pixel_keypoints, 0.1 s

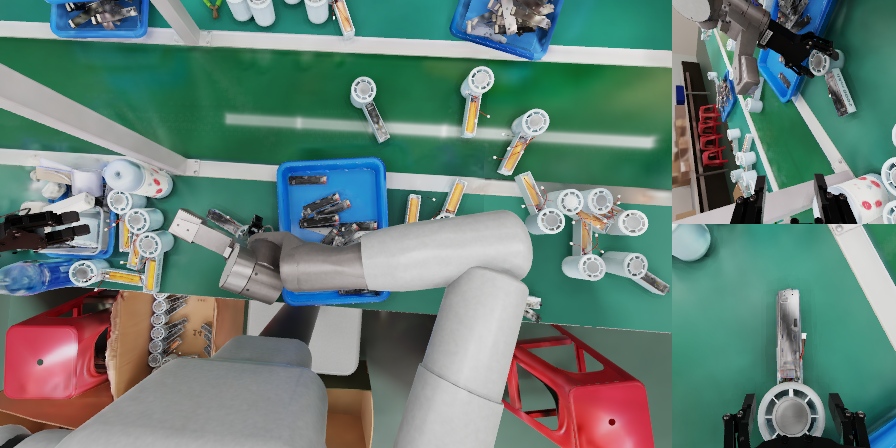R -206 27 675, -33 -18 93, 50 -87 1, 69. L -439 1 490, 84 -25 49, -37 40 84, 45. Camera 726, -2 -3 -100

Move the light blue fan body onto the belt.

R417541503408535502418507502 L142530500248513504232487495
